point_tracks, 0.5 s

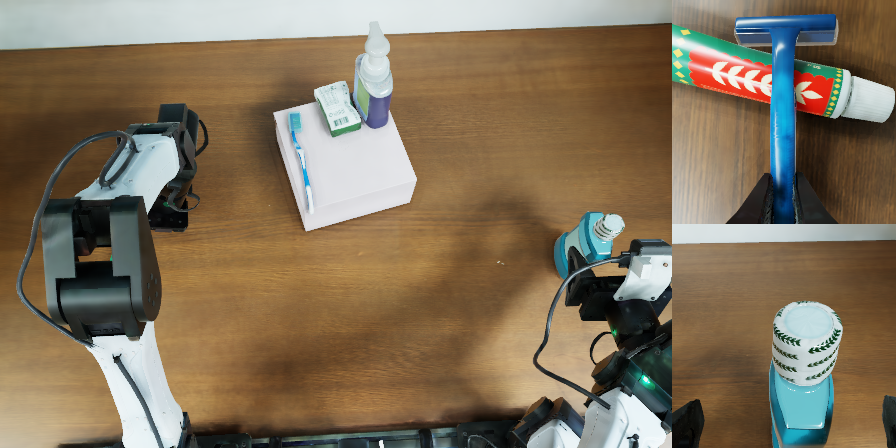R 383 45 794, 1 -72 69, 100 -1 -3, 86. L -304 -7 946, -41 40 82, -13 -92 38, 10. Camera 899, 0 -36 -93
0: (633.9, 327.3, 0.712)
1: (566.6, 256.0, 0.796)
2: (641.5, 255.4, 0.793)
10: (168.8, 188.4, 0.847)
11: (157.1, 212.1, 0.951)
12: (157.3, 228.2, 0.940)

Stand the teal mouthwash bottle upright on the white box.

0: (620.9, 301.7, 0.756)
1: (558.3, 238.5, 0.844)
2: (628.3, 241.4, 0.844)
10: (160.4, 172.9, 0.794)
11: (144.0, 198.0, 0.895)
12: (144.3, 209.6, 0.889)
